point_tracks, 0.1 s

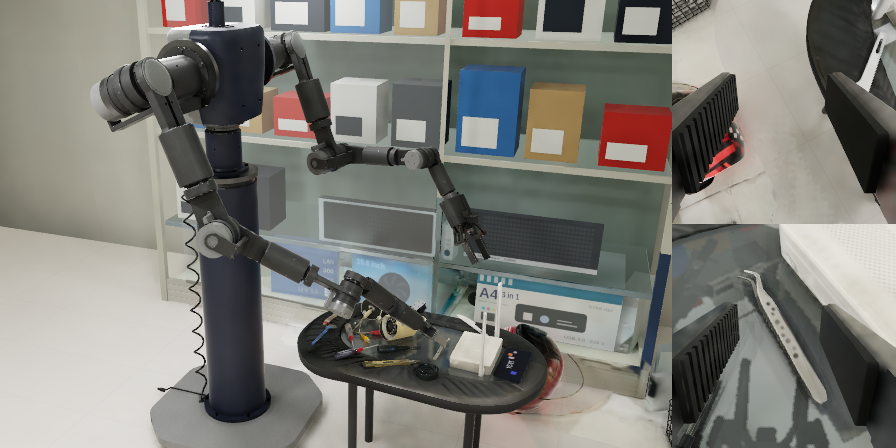R 261 297 1816, 64 50 58, 54 23 -81, 45. L 419 98 2016, 41 90 -16, -74 23 -63, 49. Camera 947, 0 -94 -34
0: (408.8, 317.9, 1.746)
1: (427.5, 332.9, 1.842)
2: (443.8, 341.9, 1.790)
10: (462.0, 220.8, 2.035)
11: (472.8, 261.0, 1.995)
12: (487.3, 254.8, 2.038)

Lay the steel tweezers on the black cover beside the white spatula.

0: (409.2, 319.9, 1.749)
1: (427.8, 334.5, 1.845)
2: (444.3, 344.2, 1.791)
10: (462.0, 220.8, 2.035)
11: (472.7, 261.1, 1.995)
12: (487.5, 254.8, 2.038)
